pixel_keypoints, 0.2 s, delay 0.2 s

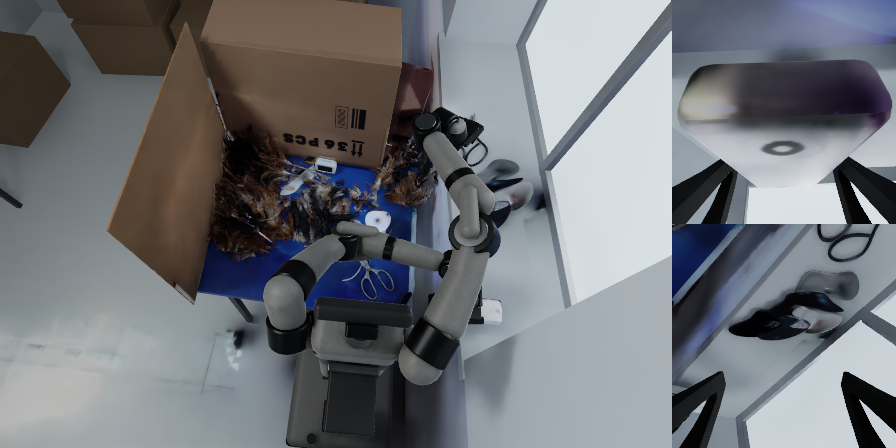R 345 -200 1093, 37 35 86, 68 -74 0, 89. L 404 247 1136, 48 43 76, 11 -89 44, 71. Camera 1392, 1 -46 -89

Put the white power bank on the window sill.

R618359500609415500635373500 L642625494650630486651656501
